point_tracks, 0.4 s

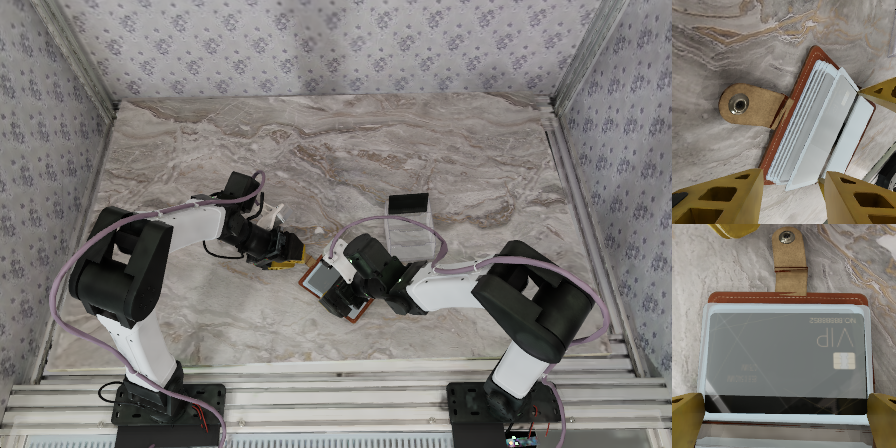R 10 116 1024, -50 5 86, 59 -71 39, 84. L -83 76 1021, 70 42 57, 70 -30 -64, 29. Camera 970, -1 -50 -87
0: (373.9, 283.3, 0.920)
1: (325.6, 299.8, 1.003)
2: (355.4, 261.8, 1.044)
10: (248.5, 237.4, 0.952)
11: (303.5, 257.8, 1.005)
12: (287.9, 263.8, 1.036)

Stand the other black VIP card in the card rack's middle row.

0: (373.0, 282.1, 0.918)
1: (324.2, 297.5, 1.001)
2: (353.3, 260.6, 1.040)
10: (248.5, 237.4, 0.951)
11: (303.3, 257.9, 1.005)
12: (288.1, 263.8, 1.036)
